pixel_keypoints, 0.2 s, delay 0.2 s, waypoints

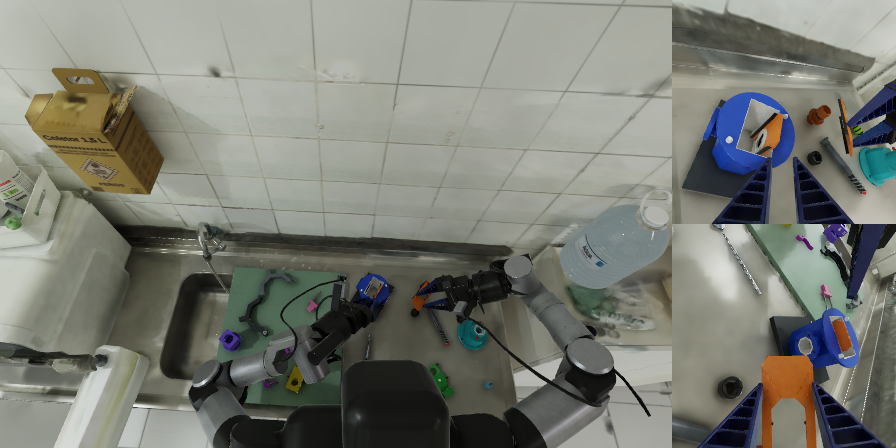R 258 228 1089, -85 34 41, -48 -83 -29, 43. L 100 220 1060, 59 -33 73, 79 4 -62, 20. Camera 1170, -1 -48 -88

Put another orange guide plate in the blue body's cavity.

R625597501587618495584610506 L518650499548619496534615501
